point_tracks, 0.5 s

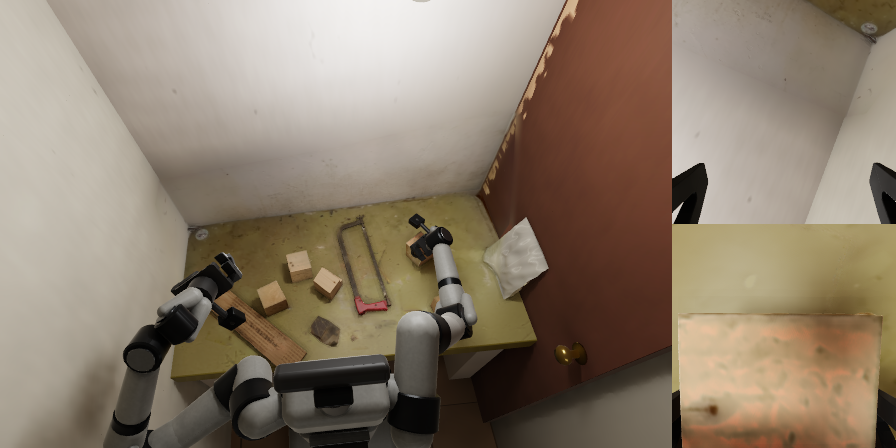R 317 85 1422, -20 31 93, 76 -55 35, 89. L -273 102 865, -6 -32 94, -81 56 14, 89. Camera 1304, -3 -55 -84
0: (436.7, 238.3, 1.311)
1: (412.0, 255.8, 1.403)
2: (432.1, 238.9, 1.441)
10: (199.5, 296.6, 0.751)
11: (195.4, 283.0, 0.872)
12: (233.0, 256.4, 0.857)

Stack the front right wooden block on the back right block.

0: (437.6, 238.0, 1.310)
1: (412.8, 255.6, 1.403)
2: (433.2, 238.5, 1.440)
